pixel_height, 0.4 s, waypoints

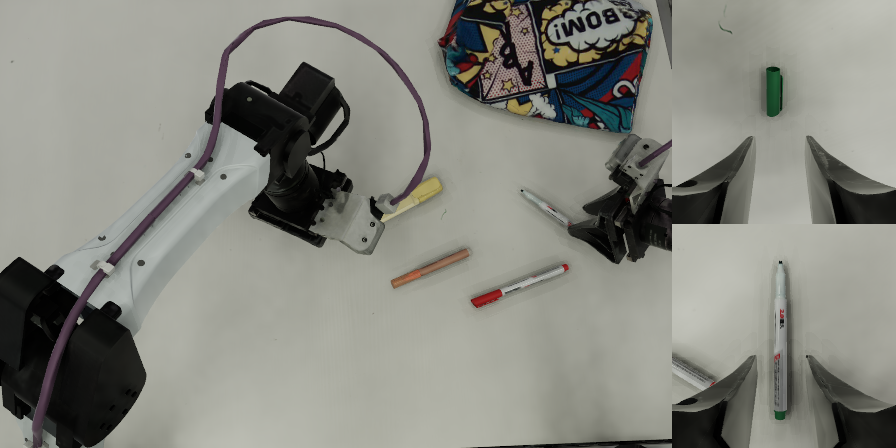R 328 715 207, -63 62 47, 63 4 78, 34. L -62 702 214, 21 97 -12, -45 -1 -89, 33. Camera 758, -1 96 27, 100 1 0

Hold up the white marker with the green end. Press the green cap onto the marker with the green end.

R588213061506499503501 L295212057500501500501
